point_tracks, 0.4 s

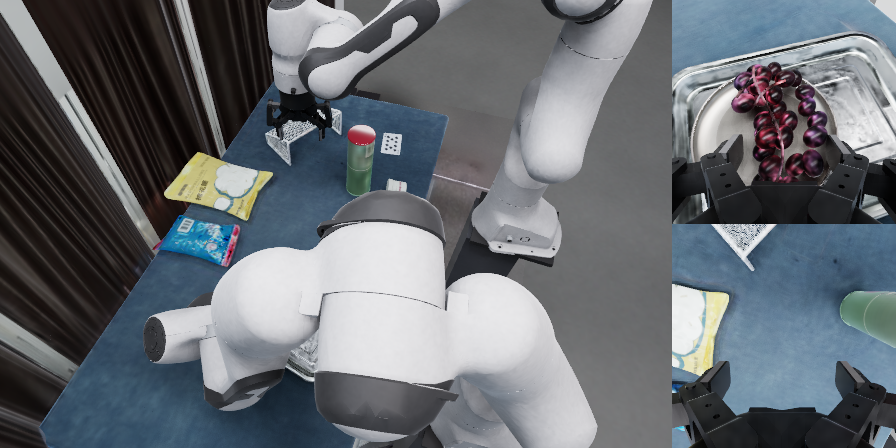R -82 -207 1052, 0 57 82, 100 3 -3, 85. L -130 216 983, 47 11 88, 65 63 -43, 68. Camera 965, 0 -57 -82
0: (297.4, 94.9, 0.954)
1: (279.0, 135.4, 1.054)
2: (323.5, 136.7, 1.051)
10: (240.8, 327.3, 0.878)
11: (288.8, 337.1, 0.964)
12: (264.9, 308.1, 1.002)

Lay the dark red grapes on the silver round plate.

0: (297.5, 95.0, 0.954)
1: (278.9, 135.5, 1.054)
2: (323.5, 136.8, 1.051)
10: (230.6, 322.0, 0.832)
11: (282.0, 333.0, 0.918)
12: (257.1, 302.8, 0.956)
